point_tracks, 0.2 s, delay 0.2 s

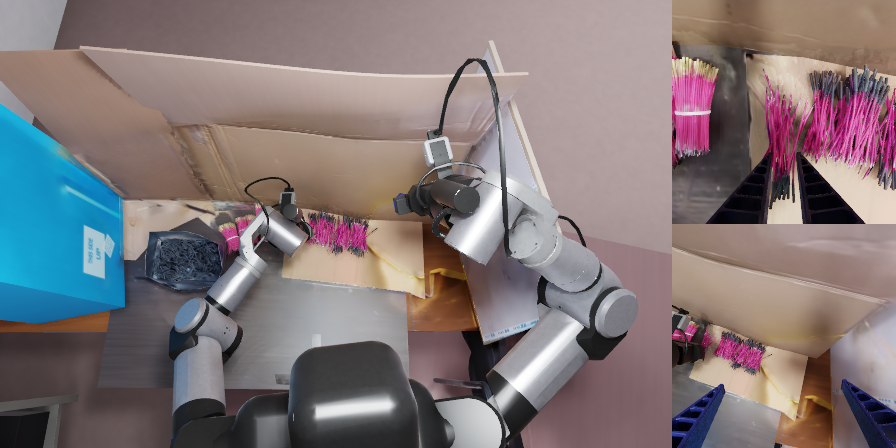R 182 -70 860, -12 -27 96, 97 -24 6, 103. L -119 29 1263, 5 0 100, 100 -2 -5, 24. Camera 1261, -1 -32 -95
0: (448.9, 202.1, 0.745)
1: (397.1, 196.2, 0.856)
2: (456.0, 182.0, 0.863)
10: (289.3, 234.7, 1.143)
11: (303.2, 233.6, 1.262)
12: (288.3, 233.9, 1.264)

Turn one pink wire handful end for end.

10: (286.5, 233.9, 1.111)
11: (298.4, 227.3, 1.230)
12: (289.0, 237.2, 1.232)
